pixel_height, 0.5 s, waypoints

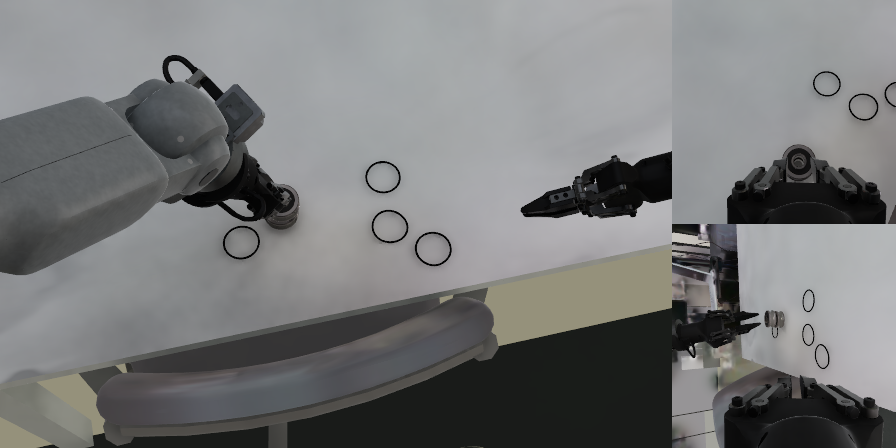R 217 988 396, -90 42 -10, 41 91 4, 12. L -68 1020 432, 28 93 25, 67 -1 -74, 28. Camera 1093, 0 93 36, 100 0 0

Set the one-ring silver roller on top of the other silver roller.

R530210105500500500501 L236202135500499500501
